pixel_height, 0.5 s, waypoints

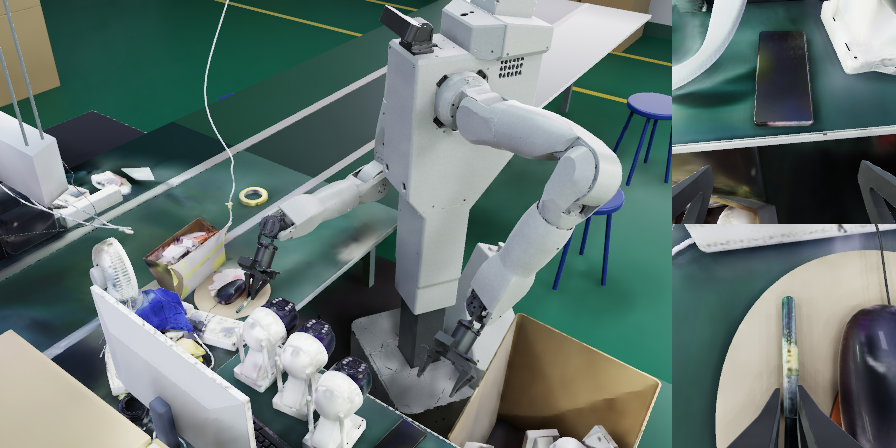R -248 1282 1504, -31 75 -59, -88 1 48, 10. L 237 1206 1098, -54 60 -59, -74 0 68, 89. Camera 1298, 0 56 83, 100 0 0

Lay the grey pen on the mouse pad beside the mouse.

R250291027500500500515 L436383093500500500501
